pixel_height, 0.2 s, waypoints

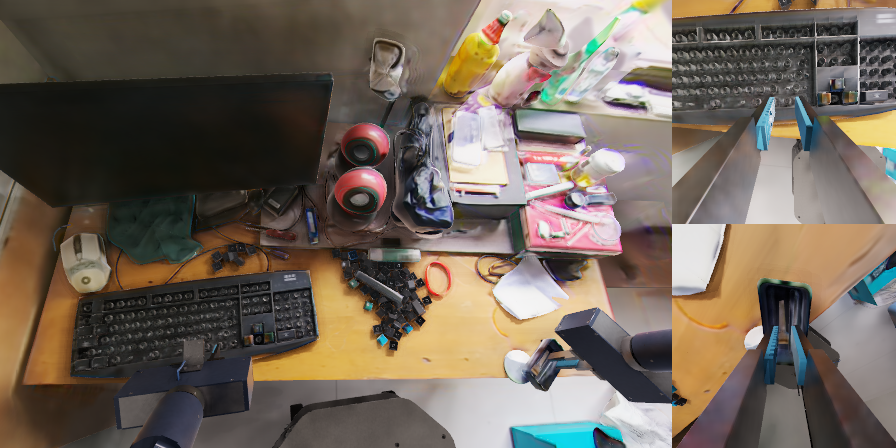R 527 690 -16, -8 99 -9, 70 -1 -71, 12. L -137 664 -1, -4 92 39, 99 0 12, 20. Camera 735, 11 93 34, 99 -12 0

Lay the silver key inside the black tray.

R573365074500499500528 L209353071500500500499
